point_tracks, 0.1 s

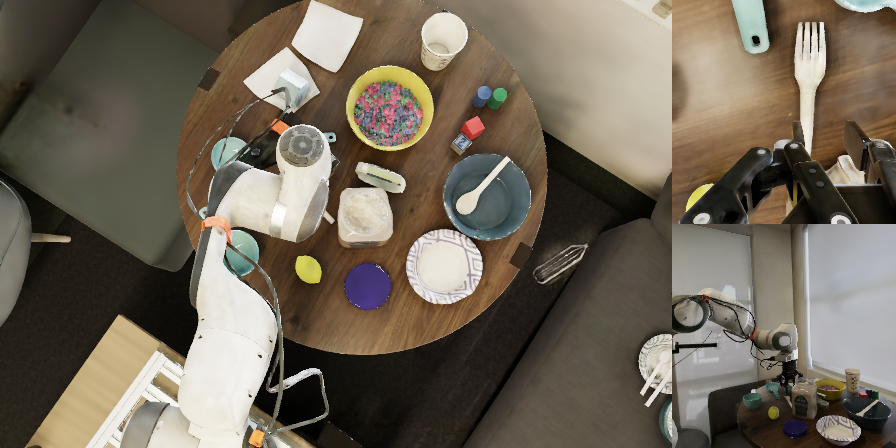R -51 -67 1442, 1 15 99, 72 -68 10, 37. Camera 1481, 0 -14 -99
0: (307.7, 177.2, 1.323)
1: (299.8, 200.0, 1.439)
2: (320.9, 180.3, 1.445)

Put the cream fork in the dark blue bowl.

0: (305.8, 179.4, 1.323)
1: (297.5, 201.9, 1.438)
2: (319.0, 182.1, 1.444)
